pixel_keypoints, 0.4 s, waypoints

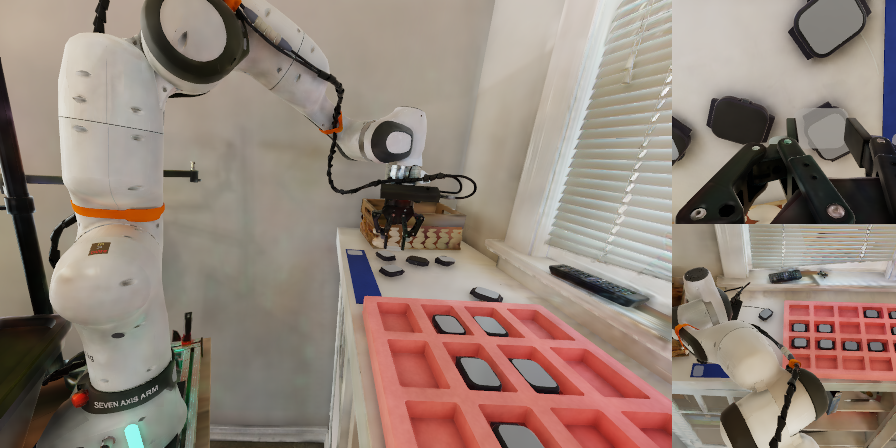R 160 58 736, -6 96 28, -99 -9 10, 42. Camera 286, 7 -96 -26

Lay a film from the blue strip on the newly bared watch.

R584468506581533502573531500
